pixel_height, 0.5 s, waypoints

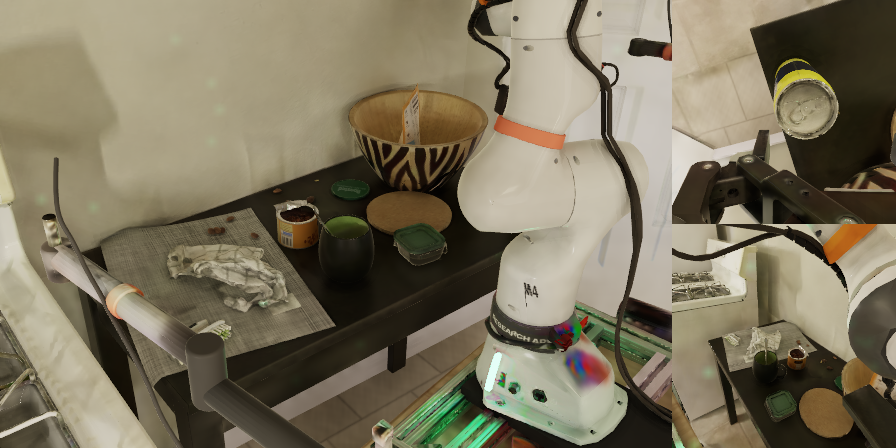R 391 685 1469, -2 100 -1, -94 -2 -34, 88. Camera 871, 0 53 85, 100 0 0

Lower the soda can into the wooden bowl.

R531130190500497498499
